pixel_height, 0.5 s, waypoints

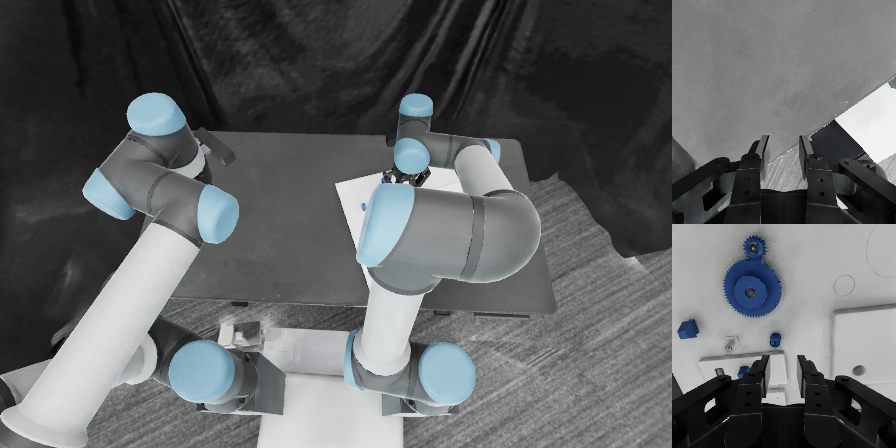R 178 960 593, 1 98 -22, 99 2 14, 25. L -290 736 427, -1 100 1, 75 1 -66, 27. Camera 1046, -2 89 46, 100 2 0

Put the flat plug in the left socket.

R423171122473515497499
